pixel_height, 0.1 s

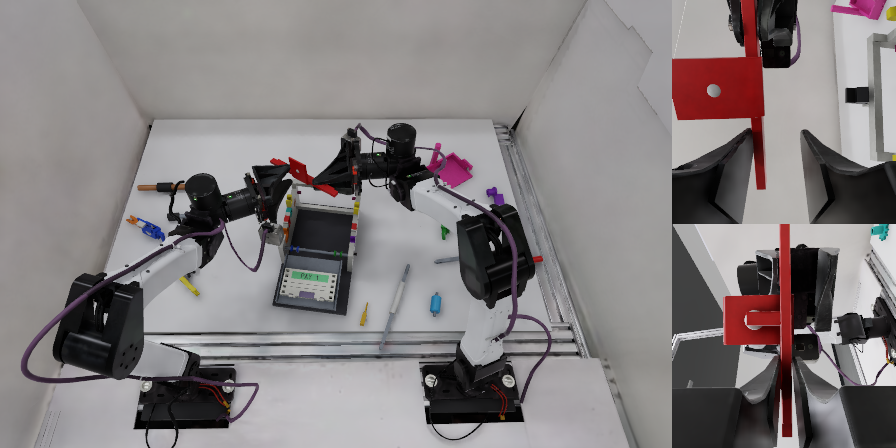R -36 666 515, -100 3 -6, 4 99 -14, 8. L -106 686 543, 92 3 40, 3 99 -15, 39. Camera 946, 0 85 53, 100 0 0

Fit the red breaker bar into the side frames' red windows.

R319181280500500500492 L288172274503500498499
